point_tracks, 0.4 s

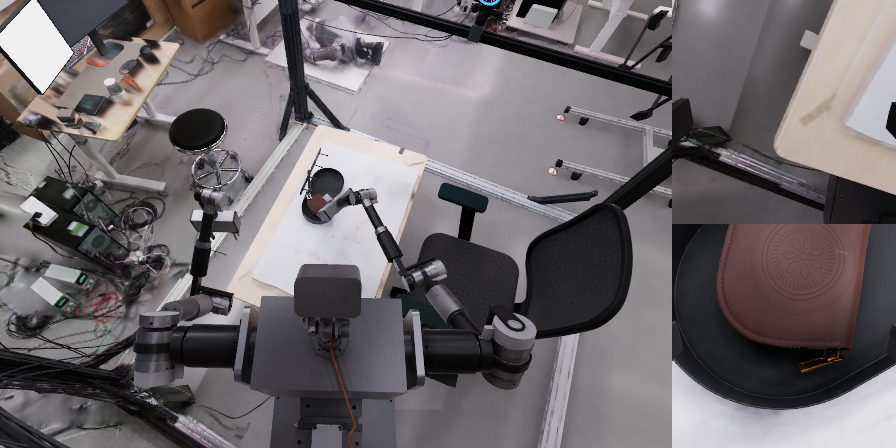R -43 -68 1562, -37 8 92, 71 -62 34, 82. L -427 50 1382, -1 49 87, 100 2 0, 82. Camera 1408, -1 -48 -88
0: (336.5, 204.7, 1.451)
1: (317.7, 215.6, 1.545)
2: (334.5, 201.3, 1.580)
10: (216.2, 221.5, 1.277)
11: (238.1, 237.5, 1.382)
12: (211.5, 236.9, 1.382)

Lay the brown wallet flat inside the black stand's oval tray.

0: (342.6, 199.7, 1.378)
1: (322.6, 211.3, 1.472)
2: (340.1, 196.3, 1.506)
10: (215.6, 220.8, 1.277)
11: (237.5, 236.8, 1.381)
12: (210.9, 236.2, 1.381)
